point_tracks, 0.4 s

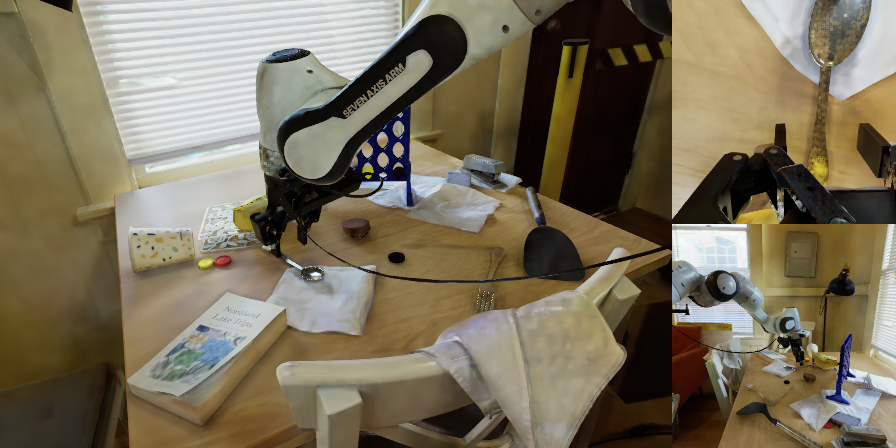R -87 40 803, -5 79 62, -75 38 -54, 57. Camera 451, -7 -88 -48
0: (288.0, 191.7, 0.730)
1: (305.7, 237.2, 0.824)
2: (272.2, 254.0, 0.783)

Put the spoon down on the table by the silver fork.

0: (287.3, 194.3, 0.734)
1: (304.2, 239.6, 0.829)
2: (270.7, 256.0, 0.787)
